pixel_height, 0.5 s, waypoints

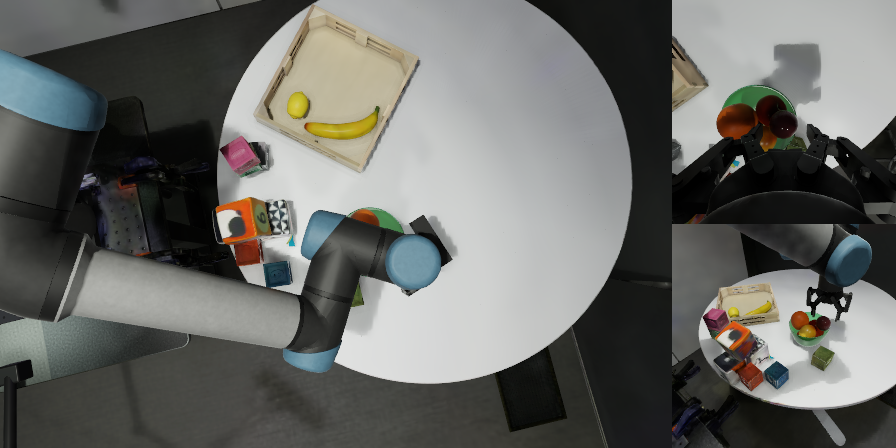R 110 858 -4, 0 100 0, 53 0 -85, 69. Camera 990, 0 100 8, 100 0 0

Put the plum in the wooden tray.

R385260103500500500496
